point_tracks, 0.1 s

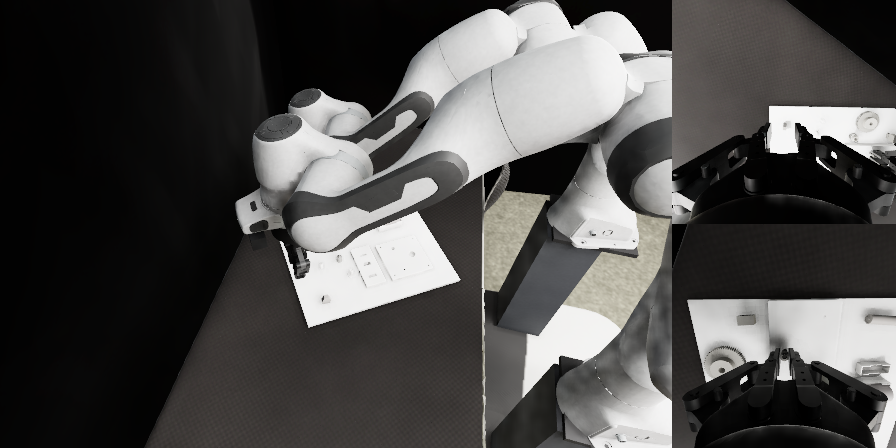R -37 -50 1161, 8 65 75, 95 -29 15, 11. L -78 79 866, 1 66 75, -34 -70 63, 32. Camera 890, 0 -66 -75
0: (316.8, 171.6, 1.071)
1: (316.4, 206.8, 1.159)
2: (327.6, 203.5, 1.163)
10: (291.4, 223.8, 0.776)
11: (293.1, 254.1, 0.882)
12: (300.6, 274.2, 0.849)

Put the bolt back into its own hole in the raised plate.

0: (323.2, 171.9, 1.073)
1: (320.4, 206.6, 1.161)
2: (327.6, 204.9, 1.165)
10: (291.4, 223.8, 0.776)
11: (293.1, 254.2, 0.882)
12: (300.5, 274.2, 0.849)
